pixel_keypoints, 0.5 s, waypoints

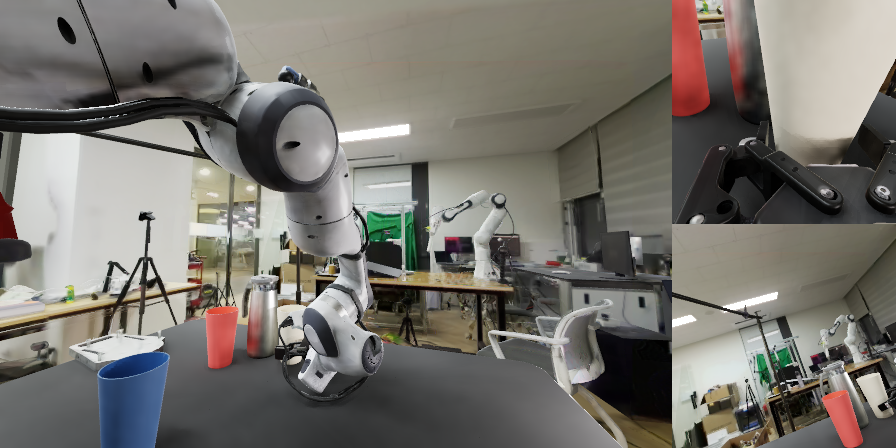R -133 362 722, -62 31 72, 77 6 63, 87. Camera 340, 1 -100 8

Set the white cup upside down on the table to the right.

R476685491438689494468675488
